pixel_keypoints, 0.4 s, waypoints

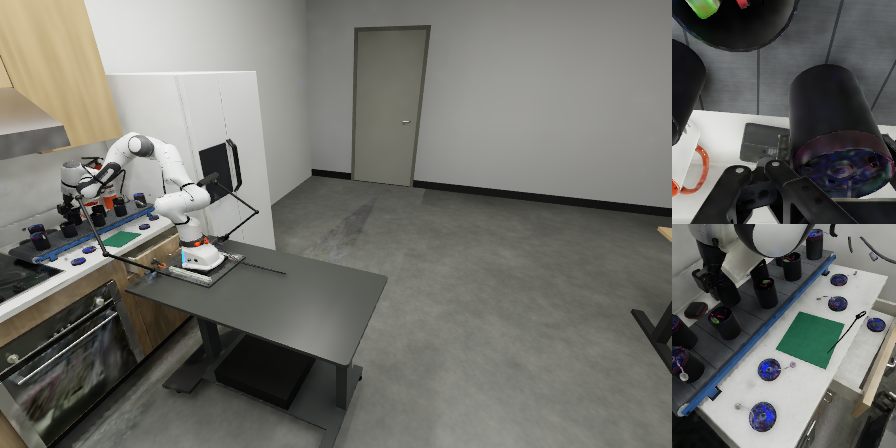R -1486 -53 1803, -43 73 53, -28 45 -85, 62. Camera 1081, 0 -89 -45

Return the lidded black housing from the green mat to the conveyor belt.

R234468494239490486231495505
